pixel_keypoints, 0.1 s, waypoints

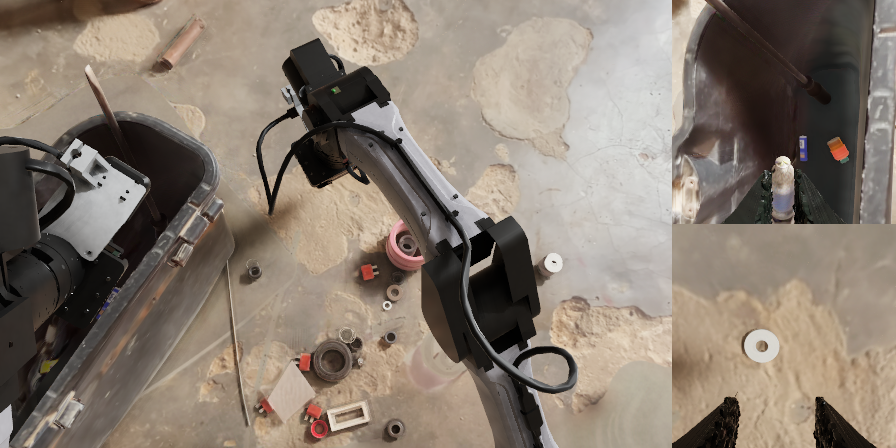R -8 -84 880, -8 17 98, 87 -46 16, 39. L -232 12 551, -9 -23 97, 81 54 21, 13. Camera 877, 0 -32 -95

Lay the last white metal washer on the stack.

R490386536467439530504409531 L156560515219505507198488510
